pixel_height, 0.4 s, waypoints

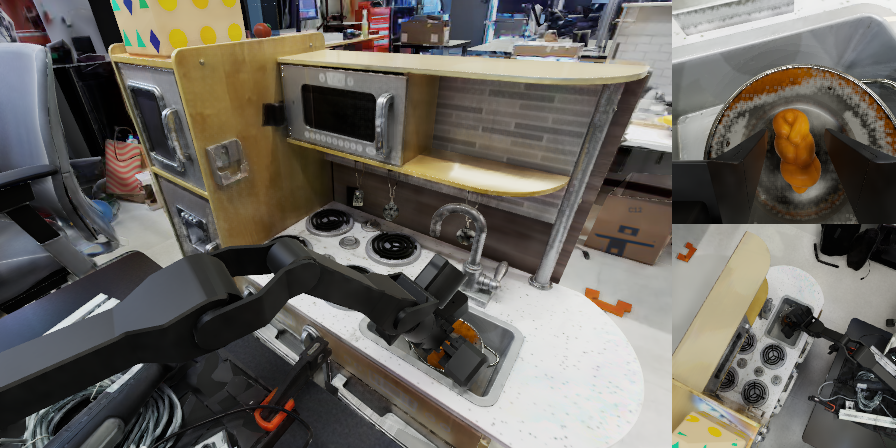R 181 536 410, 52 79 33, 54 0 -84, 48. Camera 513, -2 54 84, 100 4 0

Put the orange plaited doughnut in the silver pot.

R447337000500500501500
